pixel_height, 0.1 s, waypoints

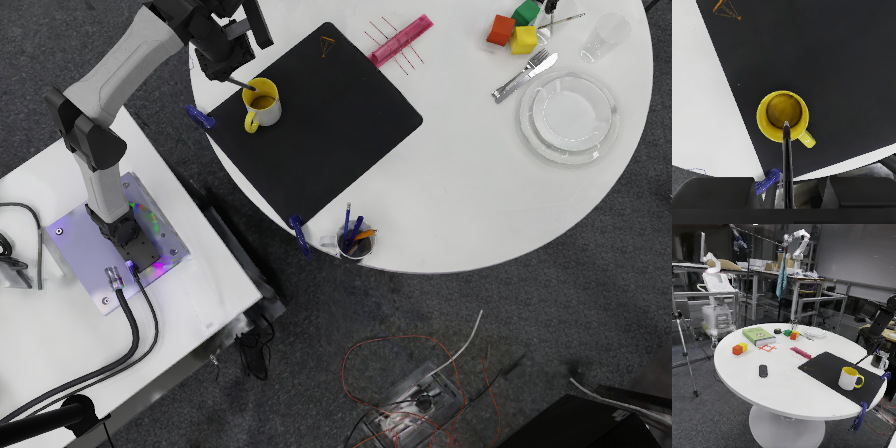R -228 966 501, 22 97 11, 35 3 -94, 11. Camera 1208, 1 98 20, 100 -1 0

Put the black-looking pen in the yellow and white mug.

R229082211501501499489
